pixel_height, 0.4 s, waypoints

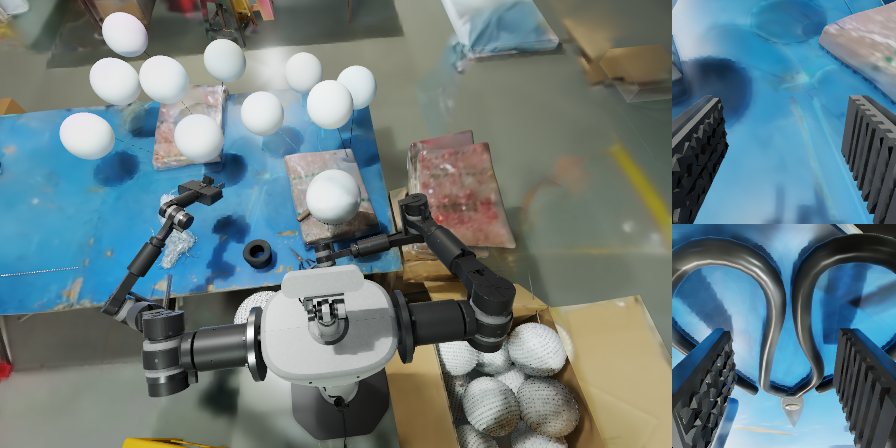R -138 1397 563, -29 88 37, -78 0 -62, 39. L -515 1177 853, 31 55 77, 93 0 -37, 45. Camera 1419, -2 87 49, 100 2 0

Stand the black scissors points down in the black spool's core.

R312270017500501500499 L217184242500500500499
